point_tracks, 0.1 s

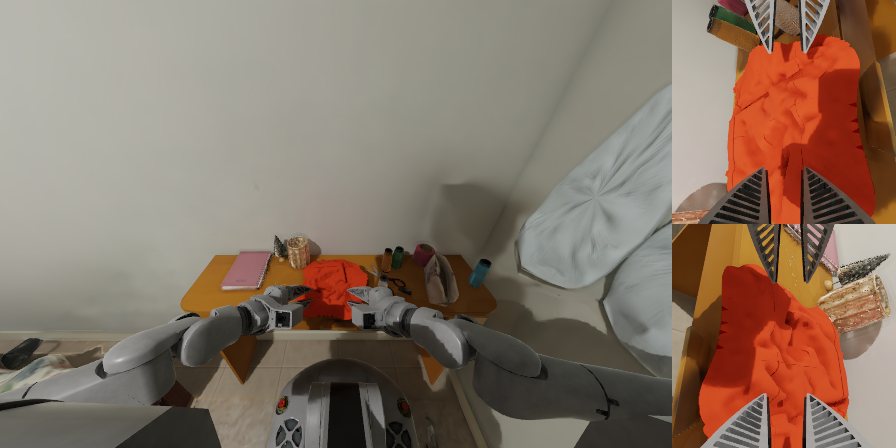R 51 235 623, -45 12 88, 0 -99 13, 27. L -92 231 627, 45 11 89, -1 99 -12, 26. Base. Camera 626, 0 -84 -54
0: (375.3, 306.6, 0.517)
1: (351.9, 304.4, 0.620)
2: (351.8, 289.3, 0.626)
10: (282.0, 304.7, 0.521)
11: (307.7, 302.3, 0.625)
12: (308.0, 287.7, 0.630)
base: (0.000, 0.000, 0.000)

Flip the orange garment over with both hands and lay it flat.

0: (376.4, 312.4, 0.510)
1: (352.4, 311.3, 0.614)
2: (352.4, 288.3, 0.620)
10: (280.6, 311.9, 0.515)
11: (307.0, 310.8, 0.619)
12: (307.3, 288.1, 0.624)
